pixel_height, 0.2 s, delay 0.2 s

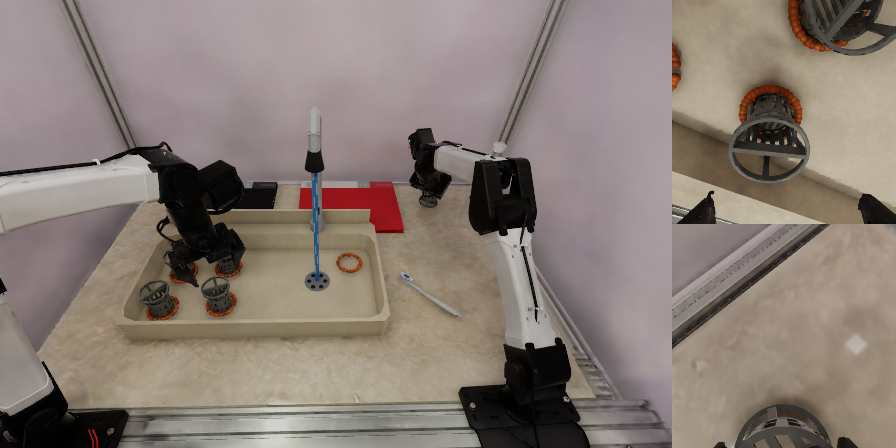R 313 572 821, 39 75 54, 78 4 -62, 45. L -232 513 428, 6 100 3, 83 -6 56, 77. Camera 638, 2 66 75, 100 -2 0

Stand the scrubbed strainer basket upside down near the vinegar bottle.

R437194052496503496455 L210271129498500506501
